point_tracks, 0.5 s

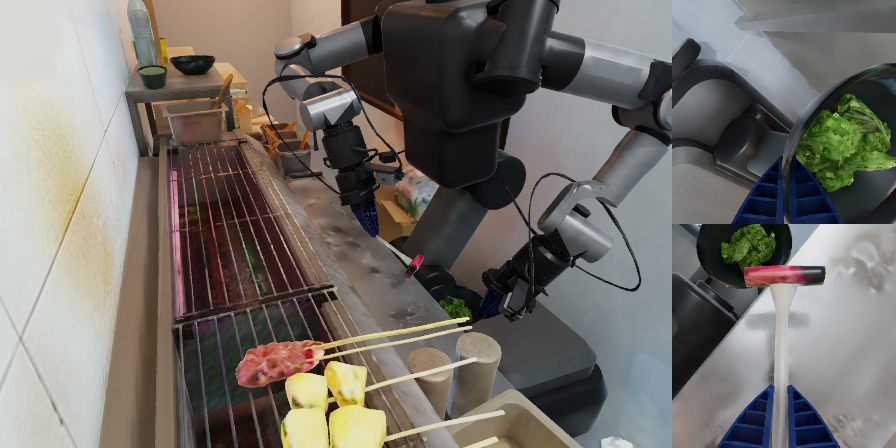R 84 15 959, 35 91 24, -53 40 -75, 9. L 342 206 969, -43 70 58, -83 -56 7, 3. Camera 583, -1 -88 -48
0: (355.0, 181.9, 0.930)
1: (375.6, 228.1, 0.970)
2: (369.6, 233.3, 0.948)
10: (518.8, 280.9, 0.900)
11: (479.4, 310.2, 0.969)
12: (488.0, 316.0, 0.968)

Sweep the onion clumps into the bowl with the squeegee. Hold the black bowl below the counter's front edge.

0: (335.4, 187.9, 1.093)
1: (355.5, 229.1, 1.075)
2: (348.9, 231.1, 1.067)
10: (539.7, 252.4, 0.842)
11: (497.5, 285.2, 0.916)
12: (505.3, 290.7, 0.913)
